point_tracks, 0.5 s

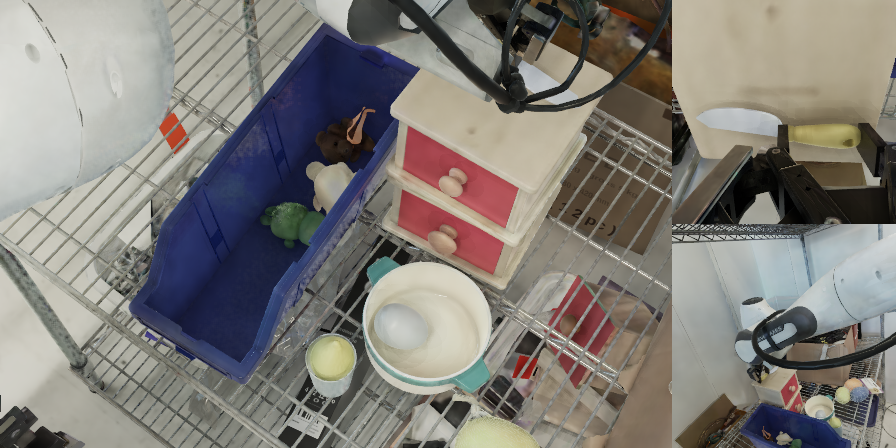R 140 -167 861, 24 26 93, -81 -48 34, 54. Camera 917, 0 -47 -88
0: (476.6, -27.0, 0.749)
1: (525.9, 57.3, 0.848)
2: (455.5, 23.7, 0.874)

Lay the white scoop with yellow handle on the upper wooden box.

0: (477.6, -28.4, 0.749)
1: (509.6, 47.4, 0.854)
2: (472.0, 29.1, 0.868)
